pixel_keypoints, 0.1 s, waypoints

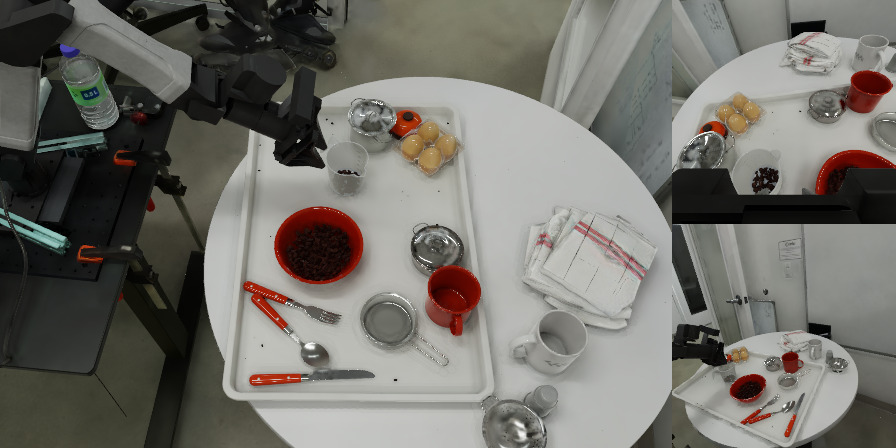R -30 -122 1084, 84 29 46, -8 90 -43, 36. Camera 1030, 0 -52 -85

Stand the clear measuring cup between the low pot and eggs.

R426373524487389524483432523
